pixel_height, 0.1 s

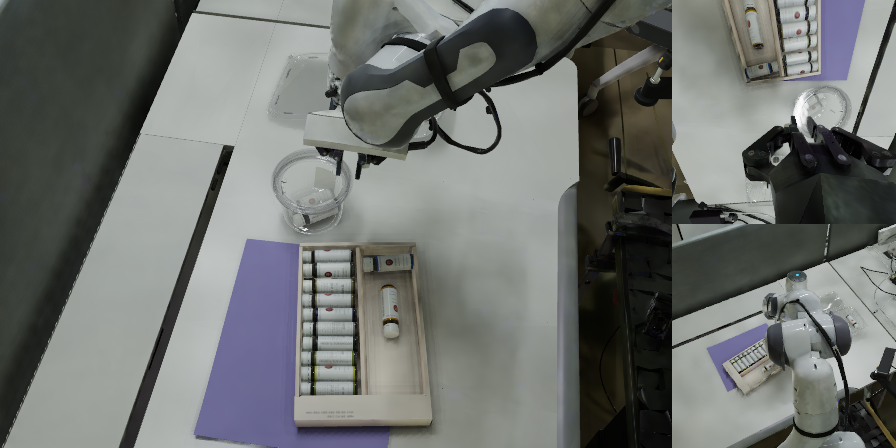R 22 873 732, -6 100 0, -99 -6 16, 20. Camera 996, 0 81 58, 100 0 0

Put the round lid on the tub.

R355161153500500500541
